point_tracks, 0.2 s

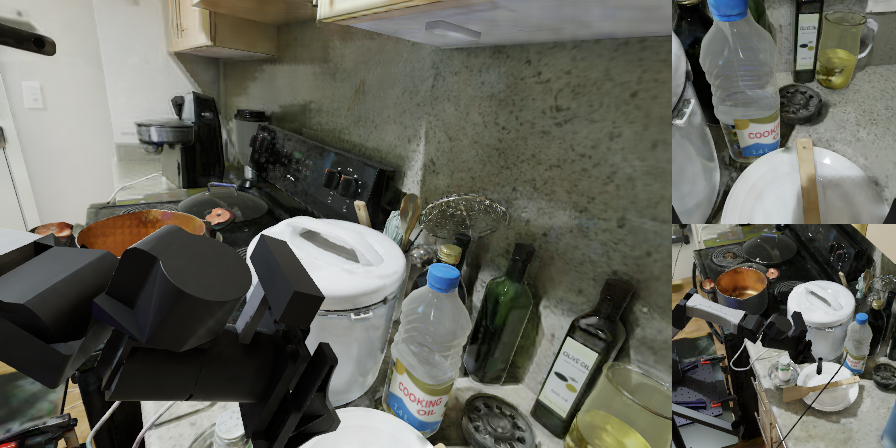R -17 186 332, 78 31 55, 42 38 -82, 44. Camera 433, 10 -92 -38
0: (202.1, 404.1, 0.266)
1: (308.3, 380.6, 0.358)
2: (332.3, 433.4, 0.306)

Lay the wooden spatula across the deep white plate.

0: (203.0, 405.4, 0.267)
1: (308.2, 382.4, 0.359)
2: (332.0, 435.5, 0.307)
